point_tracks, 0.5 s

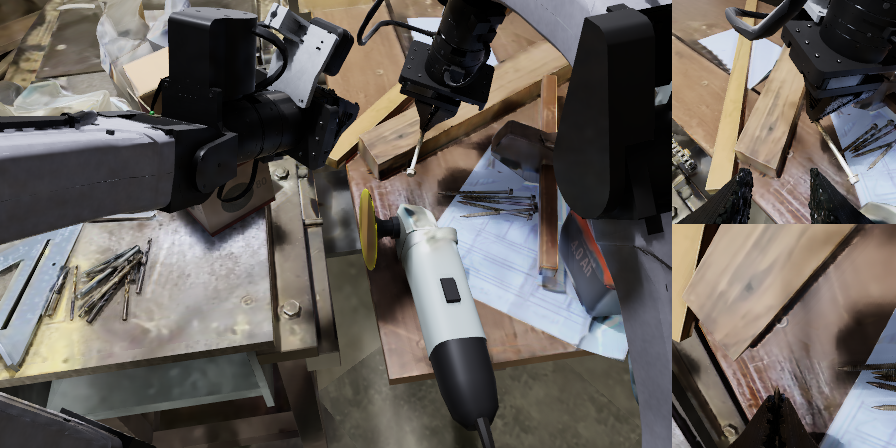R 116 -130 704, -14 50 85, 94 33 -3, 4. L 4 -126 597, 61 -29 74, 75 50 -42, 31. Camera 567, -6 -64 -77
0: (458.1, 49.5, 0.601)
1: (417.8, 118.9, 0.704)
2: (435.7, 125.0, 0.703)
10: (260.8, 125.0, 0.508)
11: (357.5, 117.2, 0.586)
12: (322.1, 97.8, 0.607)

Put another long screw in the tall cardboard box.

0: (464.9, 6.9, 0.549)
1: (412.8, 78.4, 0.655)
2: (425.1, 89.5, 0.653)
10: (300.0, 139.6, 0.528)
11: (392.0, 117.8, 0.597)
12: (355.3, 100.6, 0.620)
